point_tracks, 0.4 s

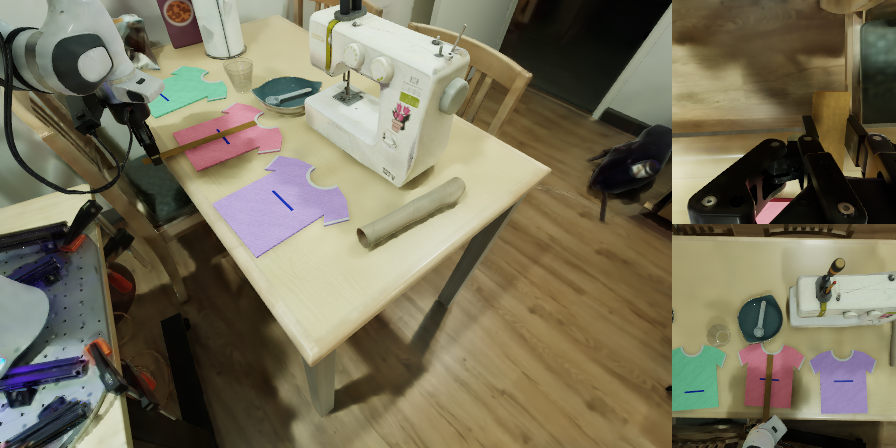R -453 -167 813, -2 63 78, -58 -64 50, 25. Camera 552, 1 -62 -78
0: (132.6, 114.3, 0.719)
1: (157.7, 162.0, 0.801)
2: (152.1, 152.3, 0.824)

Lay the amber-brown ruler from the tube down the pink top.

0: (133.4, 114.5, 0.721)
1: (157.0, 159.4, 0.809)
2: (154.5, 155.1, 0.819)
